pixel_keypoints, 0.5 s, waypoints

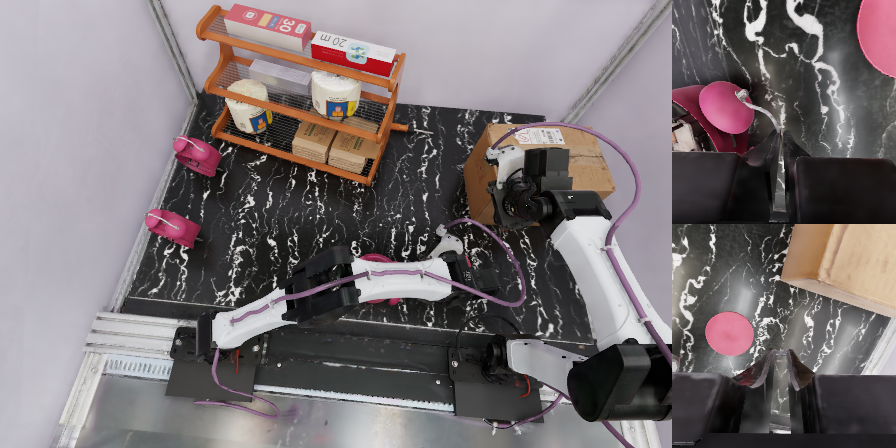R 358 -18 805, -1 -12 99, 95 -32 -3, 10. L 183 146 887, -8 -9 99, 93 36 11, 5. Camera 882, 1 -45 -89

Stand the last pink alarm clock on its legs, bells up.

R692497500659490500668486500 L572573360576564375567560382
